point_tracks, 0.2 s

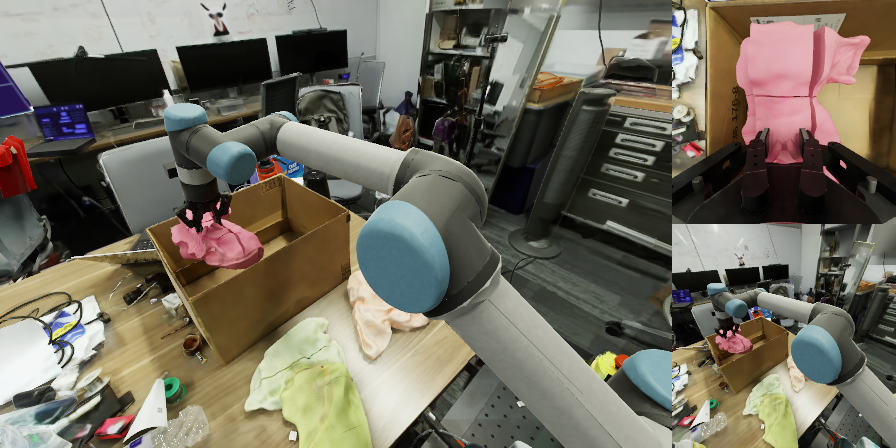R -324 7 761, -13 73 67, 73 -38 56, 33. Camera 738, -7 -80 -59
0: (200.6, 188.3, 0.681)
1: (198.5, 230.7, 0.746)
2: (218.6, 222.7, 0.776)

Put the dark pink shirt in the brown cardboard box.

0: (210.6, 225.8, 0.753)
1: (217.5, 260.7, 0.824)
2: (224.3, 257.3, 0.835)
